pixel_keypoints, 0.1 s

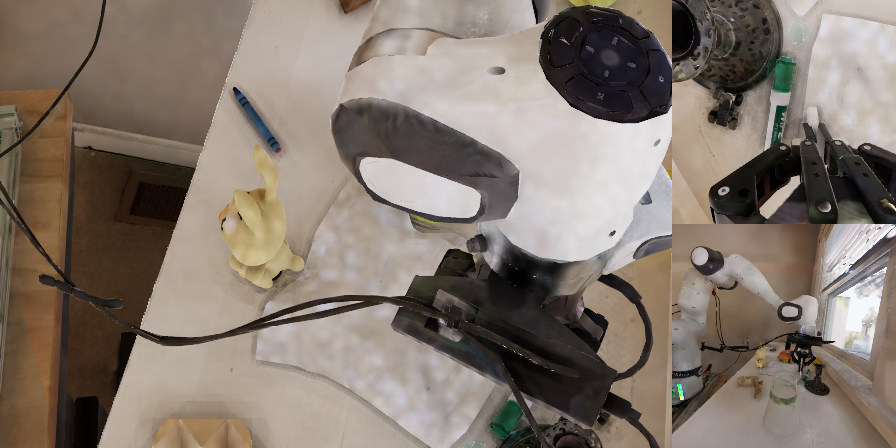R 134 93 758, 0 51 86, -88 -41 24, 9. Camera 720, 0 -51 -86

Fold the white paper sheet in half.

R697558478682675482658658480
